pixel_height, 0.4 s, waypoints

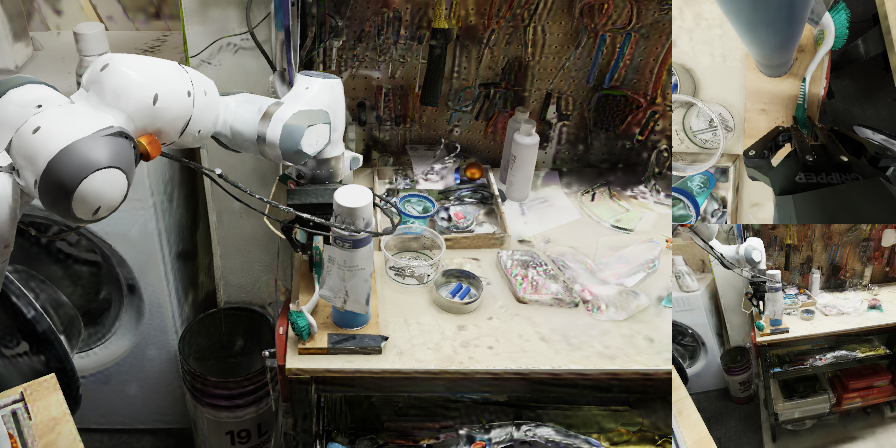R -32 868 1041, -1 98 -21, -99 -3 -10, 21. Camera 913, 0 60 80, 100 0 0

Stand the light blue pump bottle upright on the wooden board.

R323270041496500497529
